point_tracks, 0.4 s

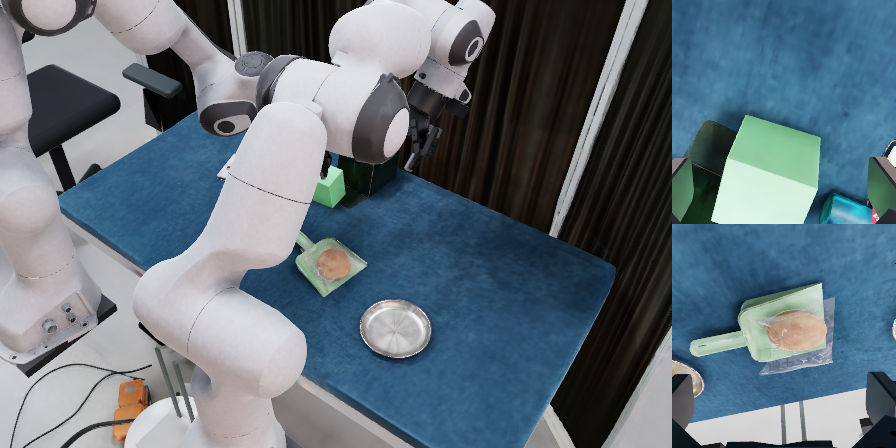R 119 -137 1303, -46 83 30, 57 54 -61, 85. L -70 -110 1407, 24 54 81, -95 -6 32, 85. Camera 1016, 0 -72 -69
0: (423.9, 104.4, 1.266)
1: (378.5, 144.8, 1.335)
2: (410.9, 169.4, 1.270)
10: (288.1, 138.7, 1.310)
11: (282.4, 173.1, 1.424)
12: (326.7, 175.0, 1.390)

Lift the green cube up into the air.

0: (423.0, 103.7, 1.270)
1: (378.9, 144.8, 1.340)
2: (410.9, 168.6, 1.274)
10: (286.9, 142.4, 1.300)
11: (286.1, 163.7, 1.426)
12: (327.0, 174.9, 1.384)
